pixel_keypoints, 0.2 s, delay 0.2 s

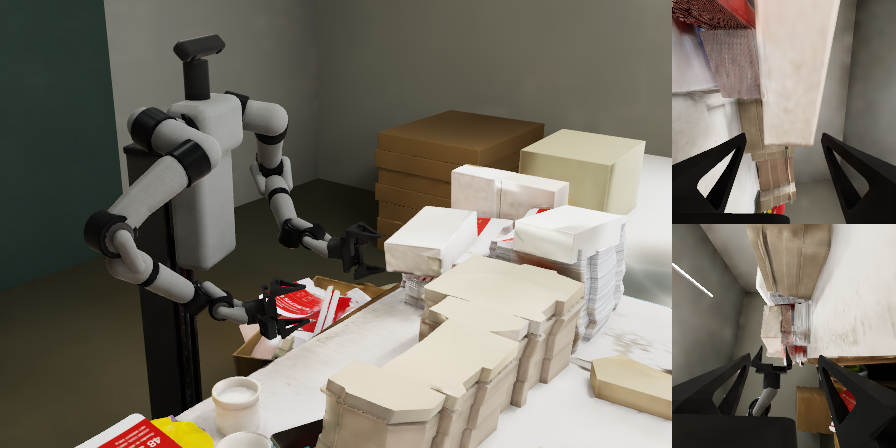R -77 188 1796, 98 -14 12, 9 93 37, 86. L 109 73 1930, 90 7 -43, -9 -93 -35, 90. Camera 881, 0 -94 -34

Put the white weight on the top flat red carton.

R417631500465587499470651501 L486515503526491503529551503
